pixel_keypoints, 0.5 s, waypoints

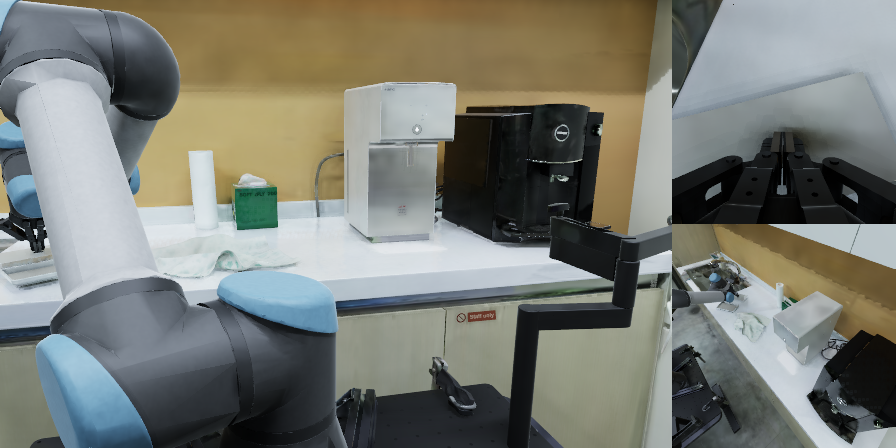R -664 45 1135, -25 73 63, 88 -10 46, 1. Camera 326, 0 -98 -22

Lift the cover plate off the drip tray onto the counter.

R198477503200539504208537501
